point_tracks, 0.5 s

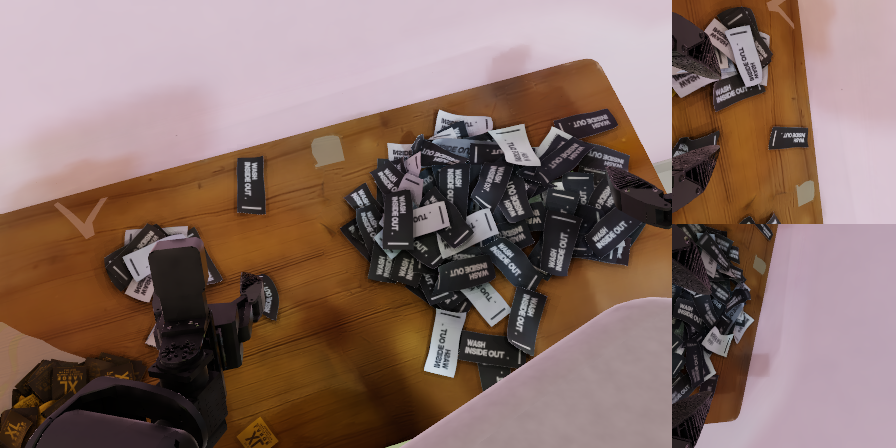R 322 -84 723, -41 -44 79, 85 -49 17, 92. L -150 69 833, -7 -36 93, 99 -10 4, 67. Camera 890, 0 -34 -94
0: (736.9, 191.0, 0.628)
1: (596.0, 170.9, 0.713)
2: (677.7, 121.1, 0.733)
10: (203.7, 329.6, 0.722)
11: (249.4, 276.5, 0.835)
12: (178.9, 283.7, 0.832)

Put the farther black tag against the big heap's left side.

10: (223.2, 264.0, 0.752)
11: (264.2, 228.7, 0.868)
12: (202.6, 233.4, 0.865)
